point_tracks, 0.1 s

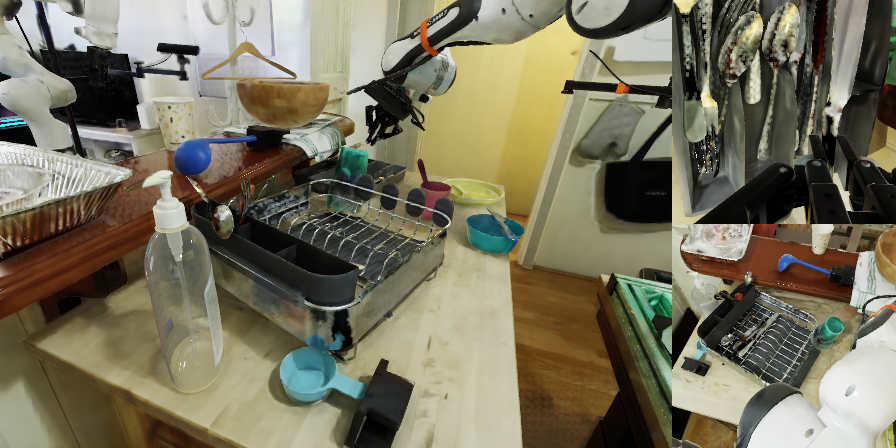R 110 -259 1076, -39 64 66, -73 -66 20, 11. Camera 380, 4 -90 -44
0: (391.2, 106.4, 0.997)
1: (375.5, 143.0, 1.073)
2: (368.0, 136.8, 1.080)

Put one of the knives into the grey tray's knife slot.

0: (379.9, 118.2, 1.035)
1: (364.1, 151.3, 1.114)
2: (359.5, 147.4, 1.118)
